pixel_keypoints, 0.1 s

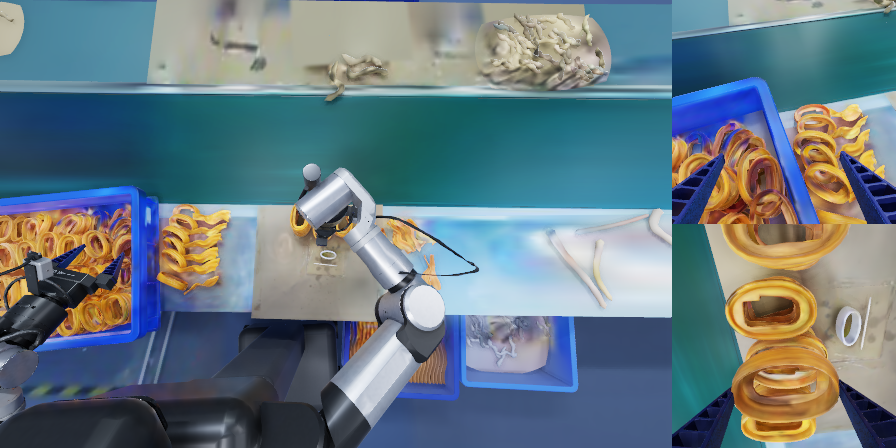R -33 -9 860, 0 15 99, -9 98 -15, 89. L -595 70 750, 18 -71 68, 98 21 -4, 103. Camera 970, 0 -15 -99

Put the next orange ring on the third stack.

R487484500491470500488521501
